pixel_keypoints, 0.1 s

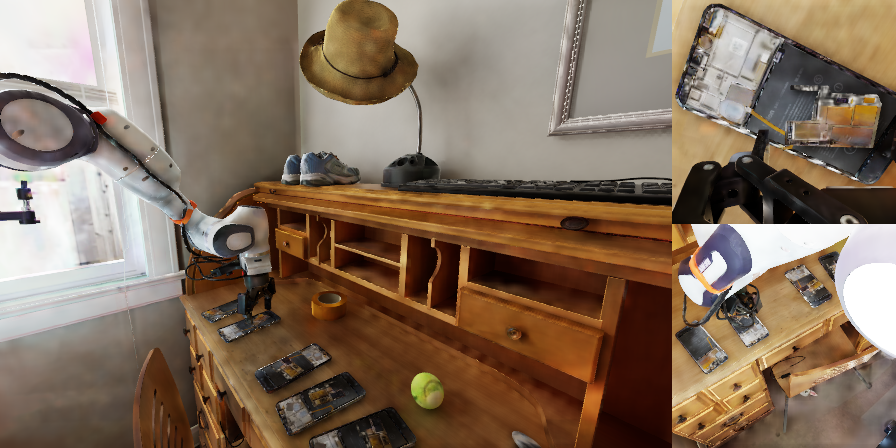R -236 286 844, 0 98 19, 37 -18 91, 84. Camera 638, 0 -98 -19

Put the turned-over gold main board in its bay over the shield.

R423589508413656509435632506
